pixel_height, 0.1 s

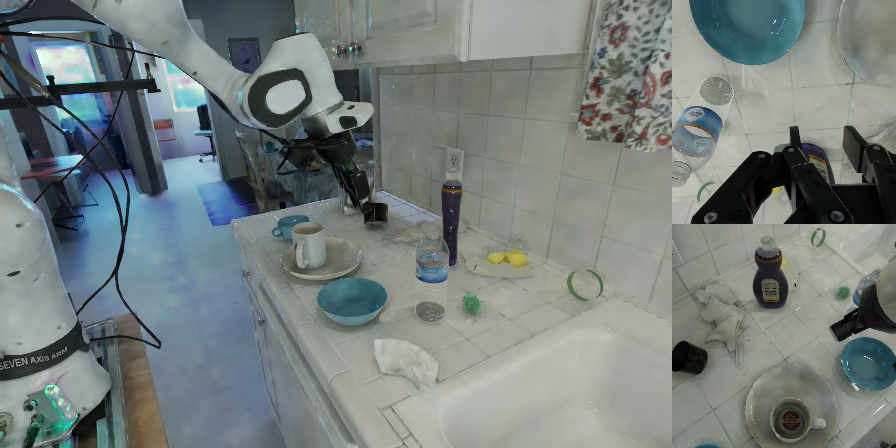R 35 272 755, 31 94 10, -35 2 94, 42. Camera 482, -3 38 92, 100 7 0

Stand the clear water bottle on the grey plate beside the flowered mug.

R373204217500497506499
